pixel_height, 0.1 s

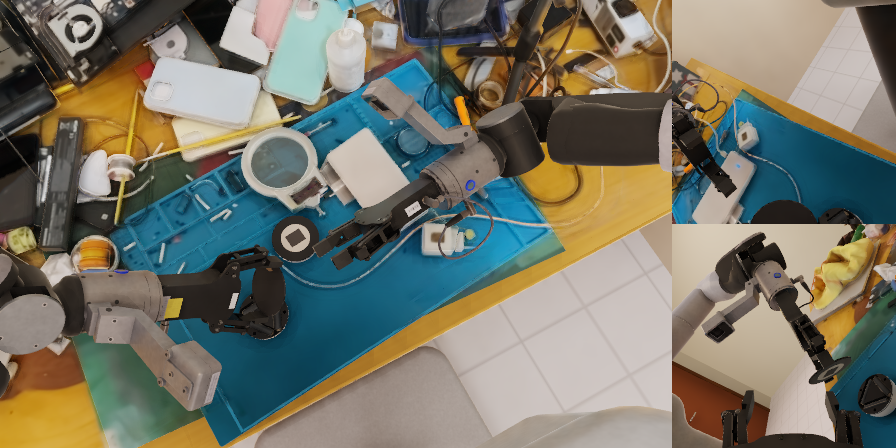R -2 638 185, -82 0 -57, -29 86 41, 69. L -87 685 151, 74 64 20, -29 58 -76, 65. Camera 810, 0 95 32, 100 0 0

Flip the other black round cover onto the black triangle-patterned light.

R334252171500500500501 L272290133501490483495
